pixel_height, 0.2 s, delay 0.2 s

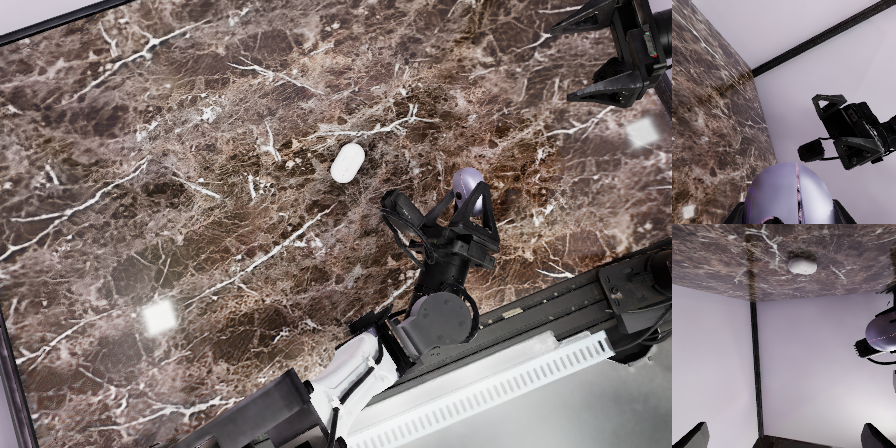R 295 572 313, -93 35 -13, 13 -3 -99, 89. L 174 620 154, 34 0 94, 41 -90 -14, 48. Camera 766, 0 98 18, 100 0 0

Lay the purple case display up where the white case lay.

R584040193501512501501 L474187136503516526496
